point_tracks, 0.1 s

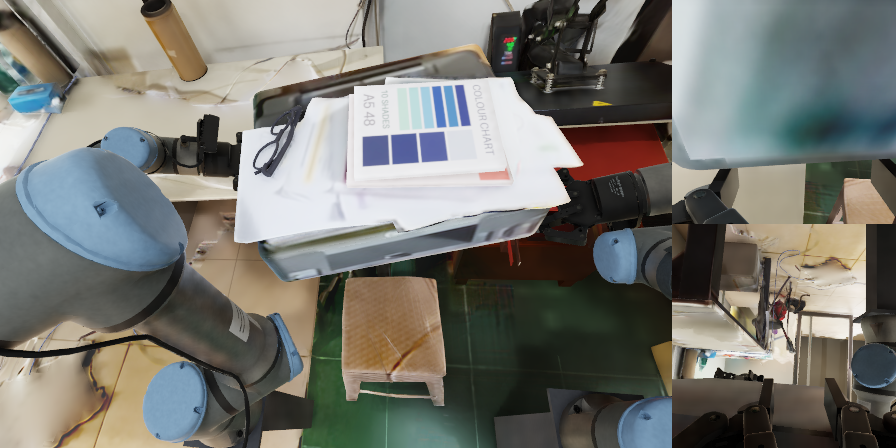R 326 -15 653, -85 19 49, -3 91 -41, 36. L -113 -132 798, 98 3 21, 8 86 -50, 87. Camera 936, -15 -47 -87
0: (599.5, 200.6, 0.595)
1: (516.0, 201.8, 0.665)
2: (521.6, 230.3, 0.641)
10: (227.1, 160.0, 0.773)
11: (284.6, 183.3, 0.771)
12: (284.0, 145.1, 0.824)

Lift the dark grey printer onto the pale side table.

0: (590.9, 194.7, 0.598)
1: (508.7, 196.5, 0.667)
2: (514.0, 224.2, 0.645)
10: (222.8, 155.2, 0.777)
11: (280.0, 178.4, 0.777)
12: (279.6, 140.8, 0.829)
